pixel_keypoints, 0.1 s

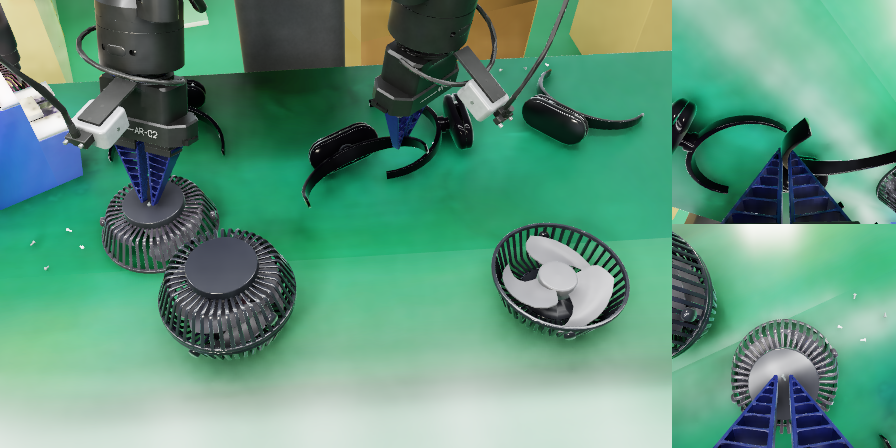R -224 -33 785, -11 90 43, -94 -24 25, 14. L 82 -105 834, -7 69 72, -67 50 -55, 7. Camera 624, -1 -67 -75

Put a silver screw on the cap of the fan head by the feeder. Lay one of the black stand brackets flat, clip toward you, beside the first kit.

R312313499327465498300454500 L563255519534357540545346532
